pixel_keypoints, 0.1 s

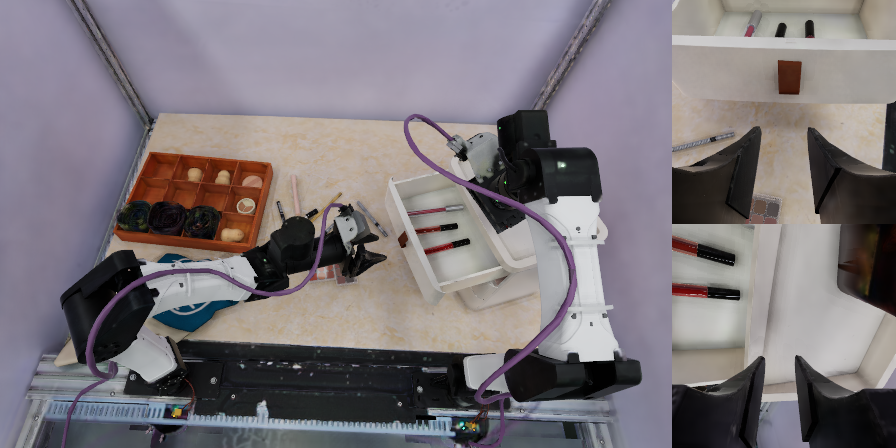R 305 -11 699, 14 9 99, 84 -53 -8, 27. L 84 48 783, 95 -19 26, 30 82 -48, 40. Camera 894, 1 -50 -87

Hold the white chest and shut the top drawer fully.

R697486484675496486700490472 L489550495551549491542514487
